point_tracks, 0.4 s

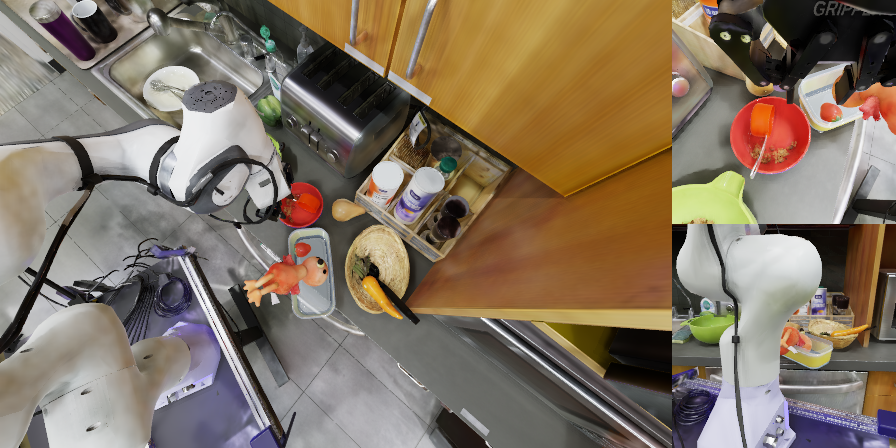R -124 -44 673, 12 36 93, -30 90 -31, 49. Camera 806, 1 -29 -96
0: (268.2, 181.2, 0.562)
1: (290.2, 193.5, 0.683)
2: (280.1, 218.5, 0.662)

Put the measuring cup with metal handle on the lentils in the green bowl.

0: (266.4, 164.1, 0.600)
1: (288.1, 179.5, 0.721)
2: (276.7, 200.6, 0.702)
